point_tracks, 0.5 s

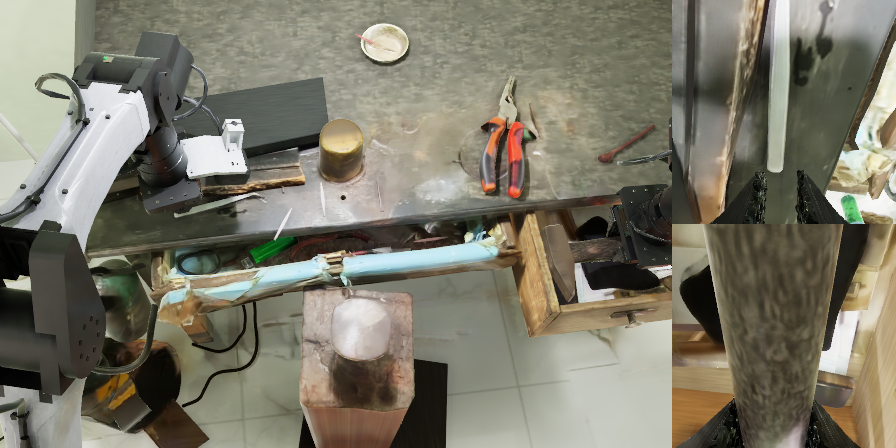R 374 30 916, -13 34 93, 12 94 -32, 29. L -200 -29 890, 2 43 90, 30 86 -41, 18. Camera 836, -1 -41 -91
0: (670.8, 215.1, 0.804)
1: (613.3, 229.1, 0.924)
2: (622.8, 264.3, 0.908)
10: (157.4, 152.8, 0.782)
11: (183.6, 213.9, 0.882)
12: (177.7, 189.1, 0.898)

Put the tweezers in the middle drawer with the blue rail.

0: (656.0, 220.2, 0.835)
1: (607.2, 238.6, 0.952)
2: (610.4, 252.6, 0.947)
10: (167.2, 160.0, 0.802)
11: (192.0, 217.1, 0.904)
12: (186.2, 192.6, 0.919)
